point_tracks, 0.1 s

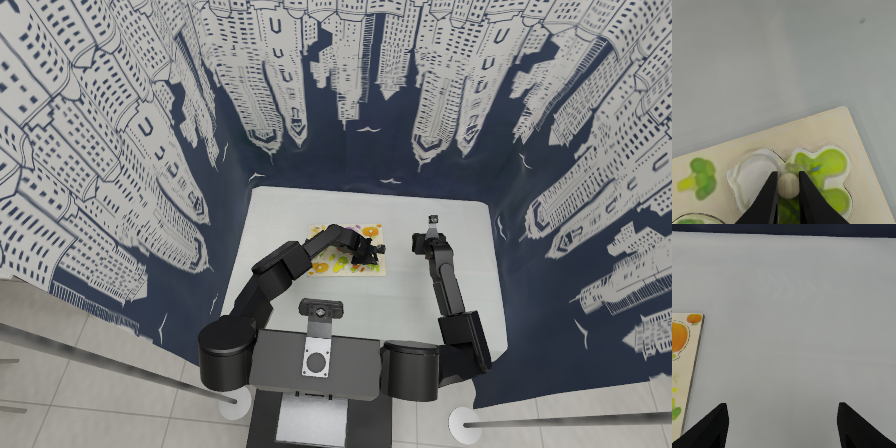R 308 48 1318, -11 -27 96, 99 -1 11, 59. L 147 141 1383, 63 50 59, -27 86 -44, 11. Camera 1294, 1 -49 -87
0: (434.1, 248.5, 1.203)
1: (411.3, 237.5, 1.313)
2: (432.7, 237.3, 1.322)
10: (355.8, 246.9, 1.312)
11: (374.1, 265.4, 1.376)
12: (375.9, 257.9, 1.390)

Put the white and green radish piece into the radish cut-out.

0: (434.1, 248.5, 1.203)
1: (411.1, 237.5, 1.313)
2: (432.8, 237.3, 1.322)
10: (356.1, 247.0, 1.313)
11: (374.4, 264.6, 1.379)
12: (375.8, 258.9, 1.390)
